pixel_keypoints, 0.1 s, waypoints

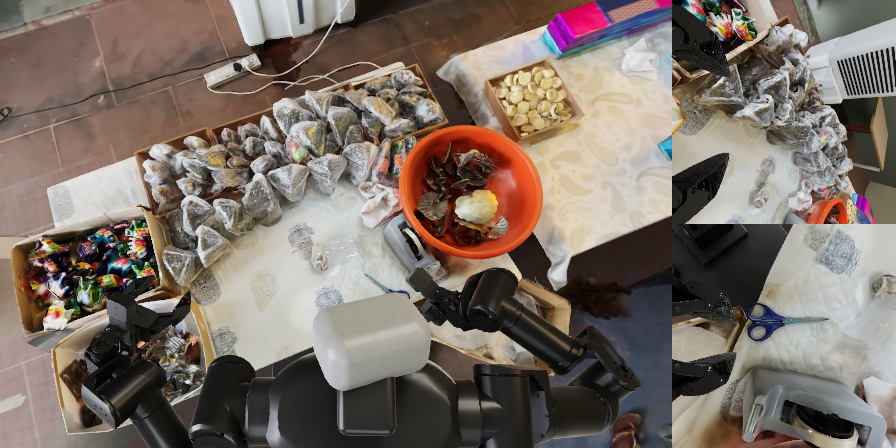R 231 214 1315, -20 6 98, 67 -72 18, 37. L -397 142 1155, 30 -55 78, 93 36 -10, 92. Camera 1381, -1 -30 -96

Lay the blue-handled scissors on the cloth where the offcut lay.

R586614505562617503573597503
